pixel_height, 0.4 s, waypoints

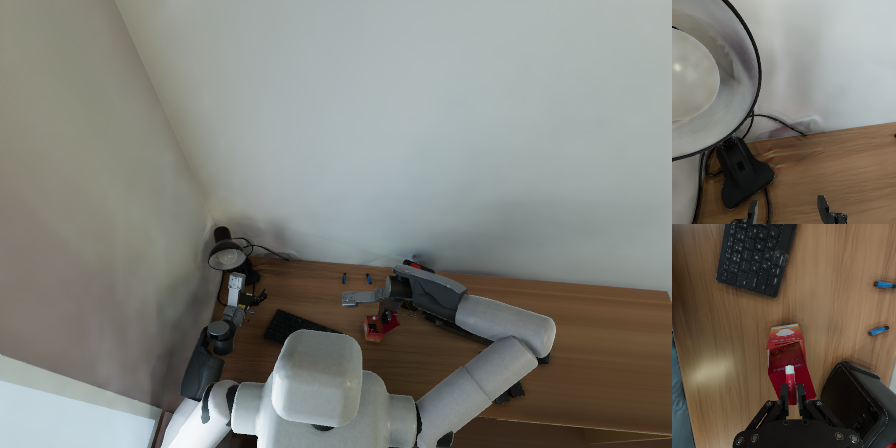R 177 1173 405, -6 100 4, 7 -3 100, 9. L -258 1235 514, 17 58 80, 98 0 -21, 70. Camera 1362, 2 84 54, 100 -3 0

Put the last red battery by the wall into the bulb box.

R381317192500497499491 L253290127
